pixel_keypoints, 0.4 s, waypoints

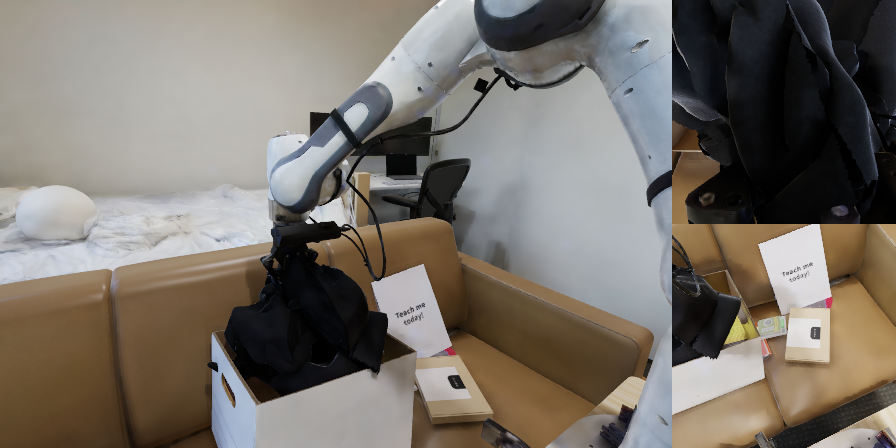R -106 149 763, -3 95 30, -87 12 -48, 19. Camera 747, 3 -96 -27

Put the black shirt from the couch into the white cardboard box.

R452520501457591495449594507
